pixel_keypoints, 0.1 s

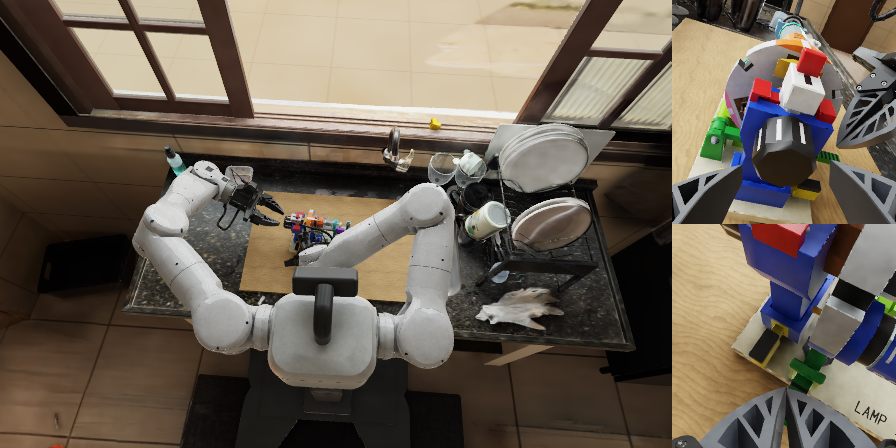R -98 97 1222, -21 -8 97, 94 -30 18, 0. L -187 -21 1232, 87 45 20, -16 65 -74, 60. Camera 1209, 1 -47 -88

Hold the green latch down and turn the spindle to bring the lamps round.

R475555500 L409465500438503497446478503
